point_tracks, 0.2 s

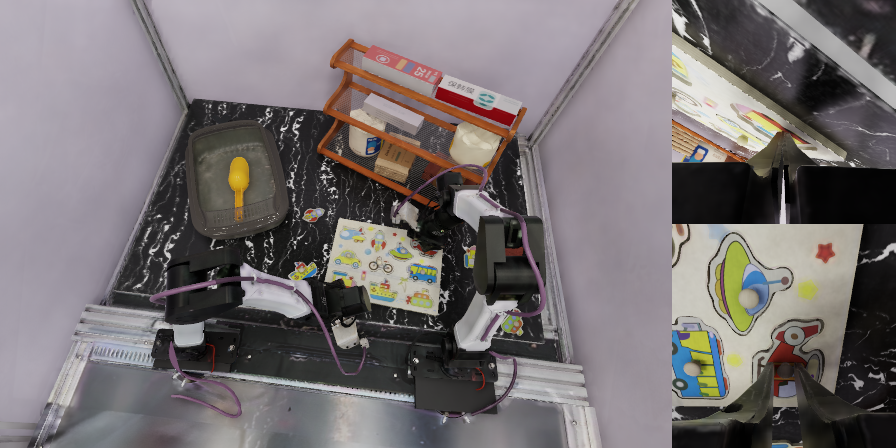R 241 56 1052, -38 40 83, 16 -85 49, 12. L 10 163 1005, 28 6 96, -86 47 22, 0. Camera 975, 1 -48 -88
0: (452.3, 227.0, 0.953)
1: (424.0, 249.8, 1.044)
2: (424.6, 239.3, 1.060)
10: (326.0, 291.6, 0.890)
11: (336.6, 288.1, 1.007)
12: (343.2, 284.8, 1.003)

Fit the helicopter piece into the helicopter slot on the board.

0: (452.3, 226.8, 0.951)
1: (424.3, 247.4, 1.046)
2: (424.7, 240.9, 1.056)
10: (321.1, 295.3, 0.903)
11: (329.9, 294.9, 1.020)
12: (336.6, 291.6, 1.017)
